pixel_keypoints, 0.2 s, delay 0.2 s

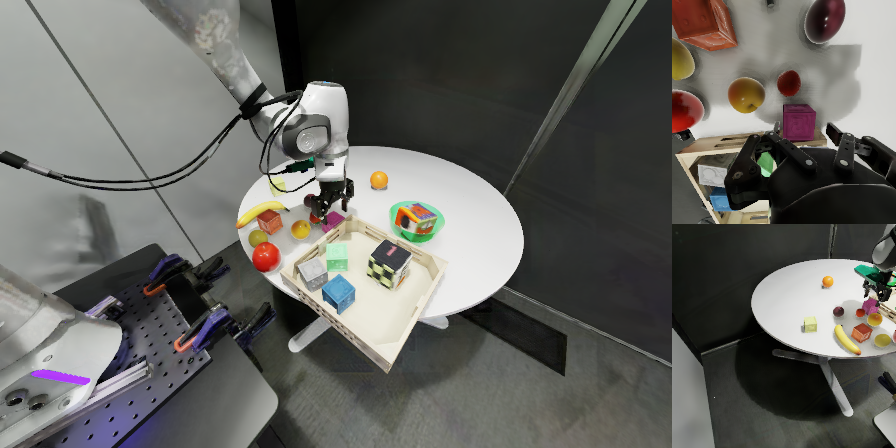R -4 -22 658, 4 75 66, 73 -48 49, 82. Camera 468, -2 -76 -65

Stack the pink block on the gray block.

R497448521486508519508488513
